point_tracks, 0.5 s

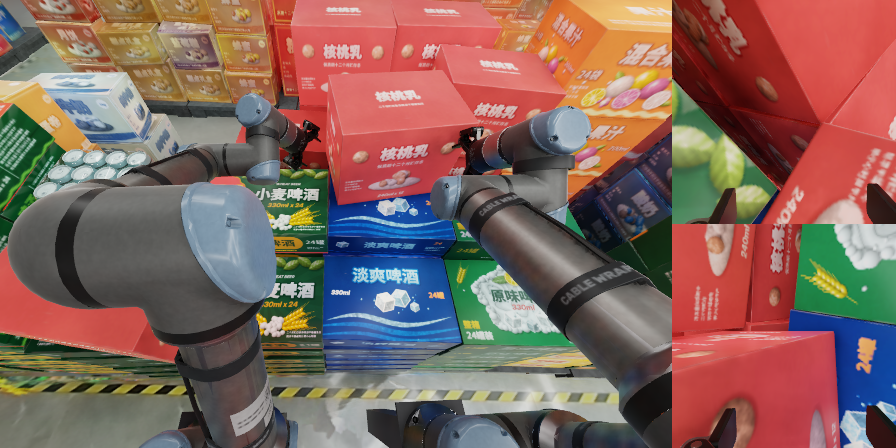R 328 -163 716, -8 -5 99, 7 100 6, 87. L -80 -236 872, 35 5 93, 51 -85 -14, 87. Camera 1671, 2 -56 -83
0: (484.4, 155.3, 0.597)
1: (455.1, 144.4, 0.713)
2: (456.8, 184.1, 0.719)
10: (293.9, 140.2, 0.760)
11: (320.1, 138.5, 0.864)
12: (304.1, 167.1, 0.879)

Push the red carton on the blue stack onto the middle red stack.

0: (484.4, 155.3, 0.597)
1: (455.0, 144.4, 0.713)
2: (456.8, 184.1, 0.719)
10: (296.8, 134.9, 0.776)
11: (323.0, 134.1, 0.879)
12: (306.9, 162.1, 0.895)
